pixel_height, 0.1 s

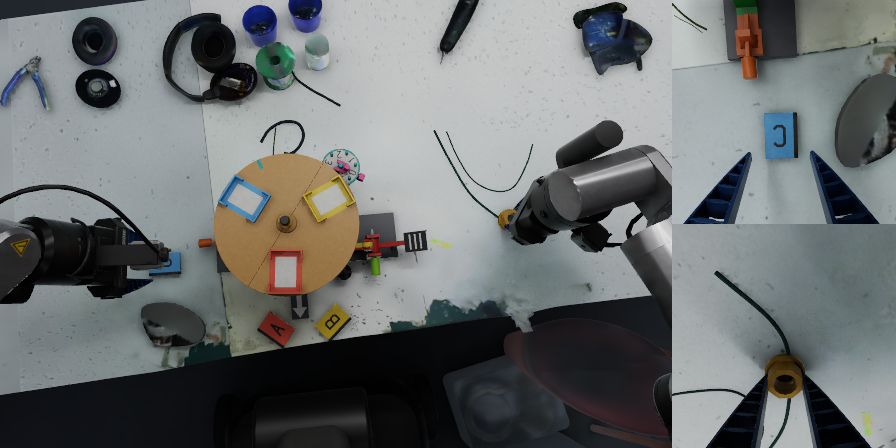R 321 836 153, -4 100 2, -52 0 -86, 32. L -329 807 69, 33 94 2, 6 1 -100, 57. Camera 859, 0 99 17, 100 0 0

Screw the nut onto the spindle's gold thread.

R513218028500500500488 L145263052500500500499
